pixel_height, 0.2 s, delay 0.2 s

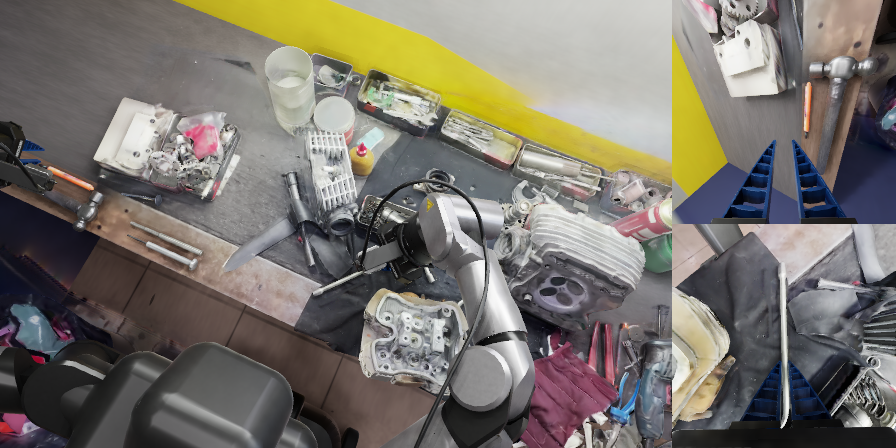R 91 991 204, -38 92 -10, -41 -8 91, 9. L -587 878 397, 16 90 41, -41 44 -80, 21. Camera 1004, 0 96 28, 100 0 0

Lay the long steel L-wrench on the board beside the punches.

R374261058499512499491 L035155126500500500501
